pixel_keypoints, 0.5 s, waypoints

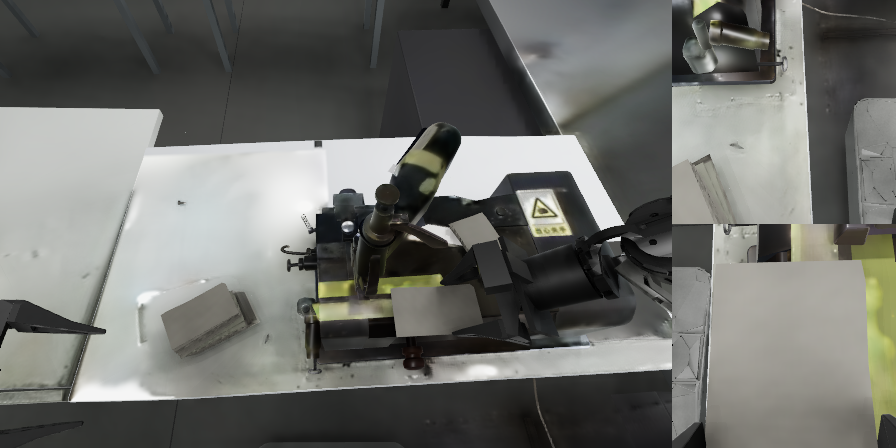R 153 104 399, -66 41 62, -5 -85 52, 62. L -253 150 311, 80 23 56, 5 90 -44, 80. Camera 587, 1 -48 -88

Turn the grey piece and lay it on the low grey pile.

R709564545618654543604568533 L100735500229819497262644503
